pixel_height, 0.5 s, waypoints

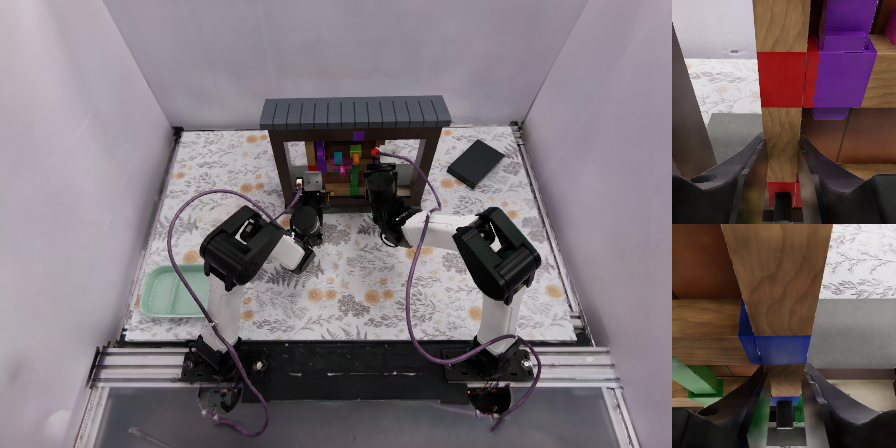R 91 818 638, -1 23 97, 100 1 1, 20. L -79 823 633, -1 -12 99, 100 -2 0, 20. Camera 949, -2 86 51, 100 2 0

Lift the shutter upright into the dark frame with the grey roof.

R376180118498499500480 L313183112497500501480
